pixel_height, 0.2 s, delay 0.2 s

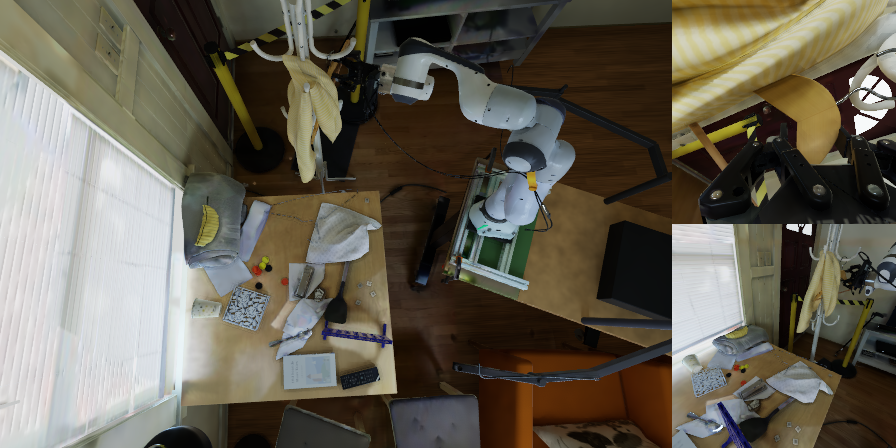R -13 1007 806, -96 5 29, 6 -92 38, 53. Camera 1552, 0 97 24, 100 0 0

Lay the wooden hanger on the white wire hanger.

R334057572500500500459
